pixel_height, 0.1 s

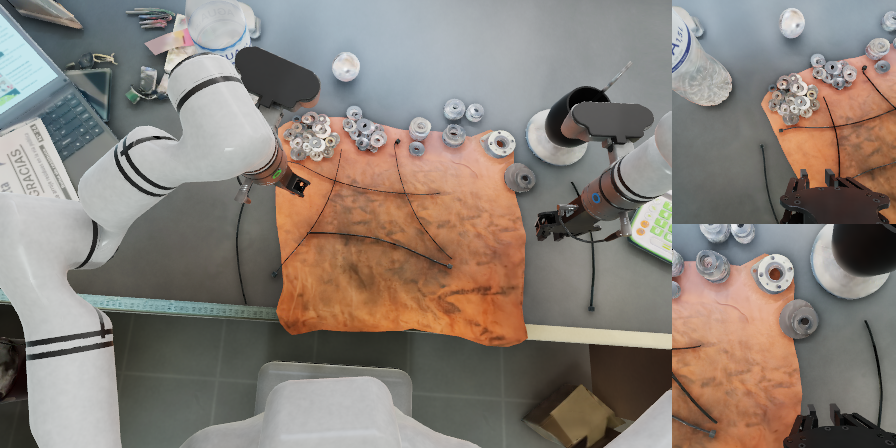R 349 692 174, -2 100 -7, 100 2 -2, 22. L -72 647 240, 5 98 17, 90 3 -44, 27. Camera 739, 1 96 26, 100 -1 0

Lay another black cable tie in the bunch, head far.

R574236046498501497501 L304193079489503504499
